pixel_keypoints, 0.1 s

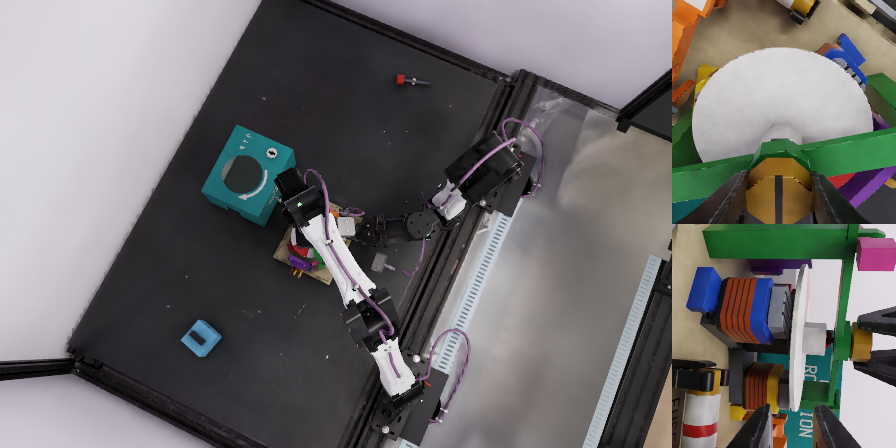R 35 26 1323, -98 9 15, -16 -20 -97, 16. L -57 19 1278, -1 22 98, 9 97 -22, 25. Camera 1369, 0 -22 -98

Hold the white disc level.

R563509500515519503513514497 L474495500477518502475506498
